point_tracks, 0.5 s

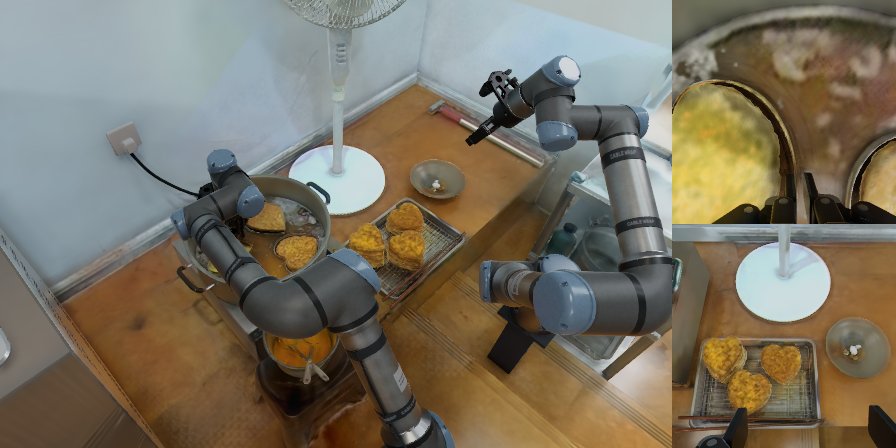R 386 -243 1282, -32 26 91, 72 -56 42, 87. L -293 35 1435, 0 63 77, 41 -71 58, 10. Camera 1390, 0 -63 -78
0: (505.9, 113.9, 1.173)
1: (465.5, 144.5, 1.260)
2: (488.8, 125.7, 1.305)
10: (233.5, 209.5, 1.342)
11: (242.6, 231.8, 1.444)
12: (237.4, 239.0, 1.426)

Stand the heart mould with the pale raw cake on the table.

10: (233.9, 210.9, 1.347)
11: (243.1, 233.0, 1.449)
12: (237.8, 240.2, 1.431)
